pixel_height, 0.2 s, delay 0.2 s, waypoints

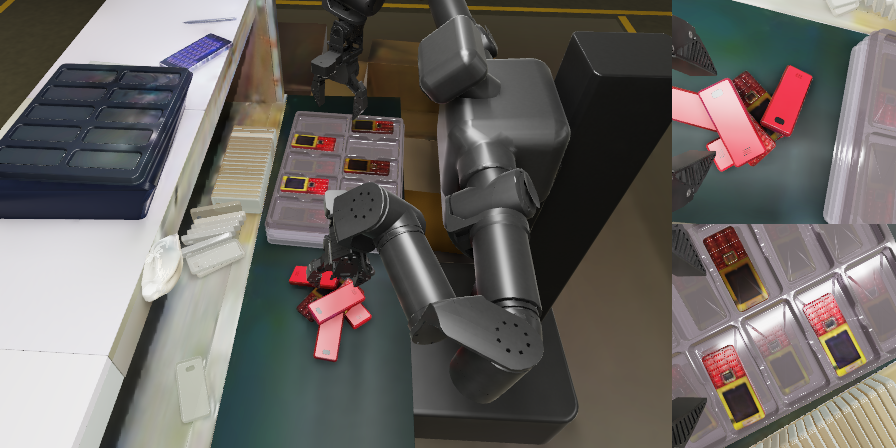R 5 829 1116, -5 100 -8, -83 0 55, 108. L 1 866 585, -12 97 21, 99 10 10, 74. Camera 1032, 0 76 65, 100 0 0

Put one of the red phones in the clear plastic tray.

R338116202500501501500 L336287146492547507501
